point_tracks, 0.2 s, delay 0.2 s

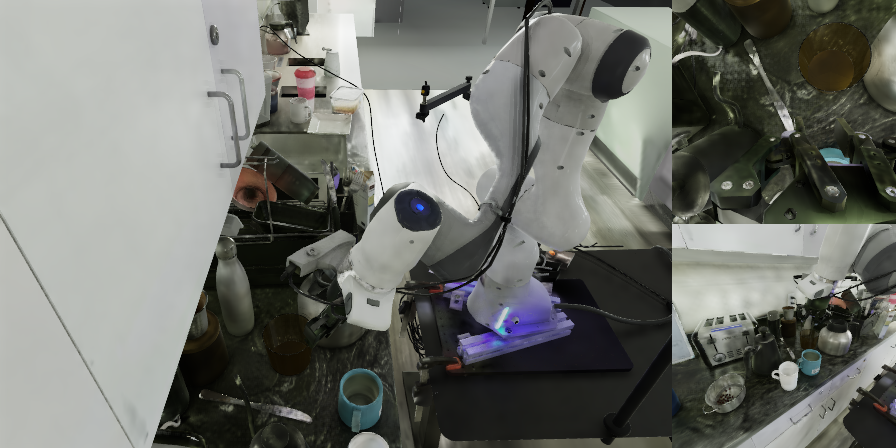R -31 202 810, -42 65 64, 64 -29 71, 36. Camera 993, 0 -79 -62
0: (347.8, 299.7, 0.734)
1: (308.4, 342.7, 0.790)
2: (329.1, 328.2, 0.831)

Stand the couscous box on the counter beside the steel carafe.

0: (386.3, 216.3, 0.791)
1: (348.4, 255.7, 0.864)
2: (374.8, 259.4, 0.881)
